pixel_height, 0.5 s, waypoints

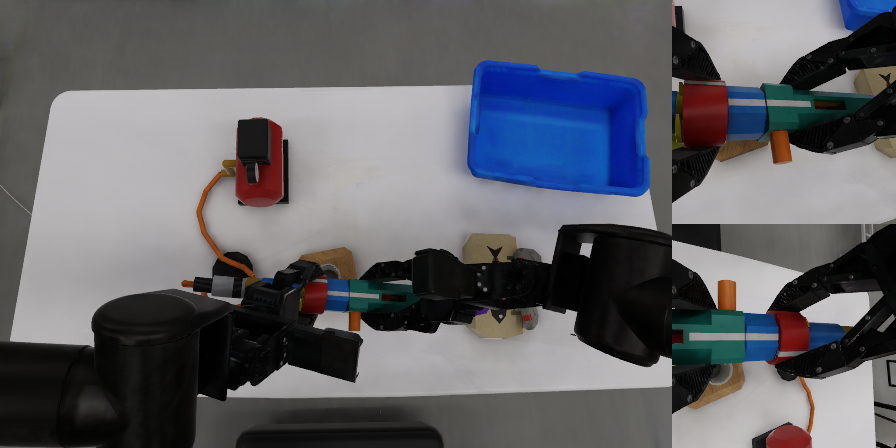R 43 692 79, -72 69 3, 4 1 100, 46. L -41 677 85, 32 89 34, -13 40 -91, 56. Camera 849, -1 96 27, 100 1 0

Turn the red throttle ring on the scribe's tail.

R368298157500500500489 L313292172546512497489
